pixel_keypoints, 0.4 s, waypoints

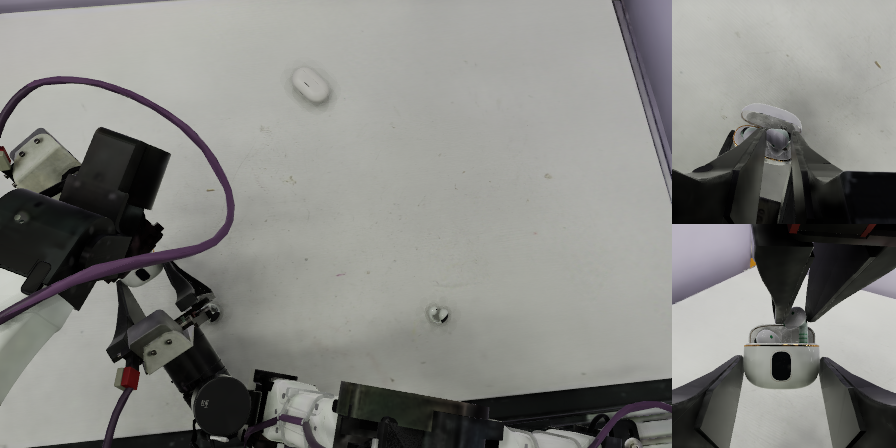R -236 63 646, -56 -83 1, 83 -55 7, 54. L -251 20 624, -42 -11 90, 66 -72 22, 18. Camera 771, 0 -27 -96

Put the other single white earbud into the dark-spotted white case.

R362697497297587499320565494 L304556502305512500284543502
